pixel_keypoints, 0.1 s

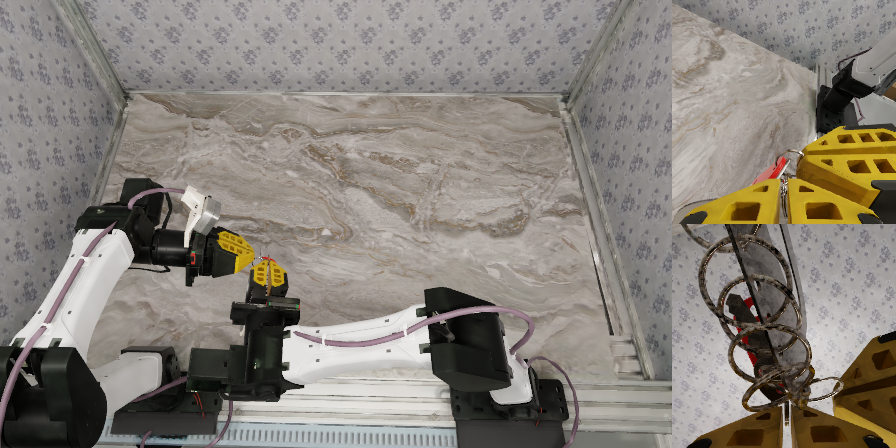R -107 68 764, -3 -81 58, -97 -12 -22, 3. L -138 49 768, 98 10 19, 10 59 -80, 1. Camera 925, -1 -50 -87

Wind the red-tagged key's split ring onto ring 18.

R428669500438563500426561501 L336536500413551502414541497
